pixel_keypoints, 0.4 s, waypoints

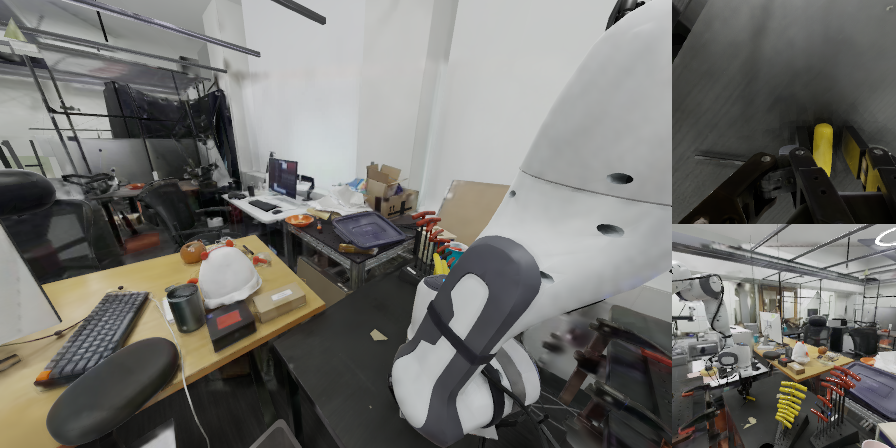R 177 412 465, 0 93 36, -98 -7 19, 26. Camera 565, 1 -93 -36

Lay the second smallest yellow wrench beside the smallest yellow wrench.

R607674539604740519586733516
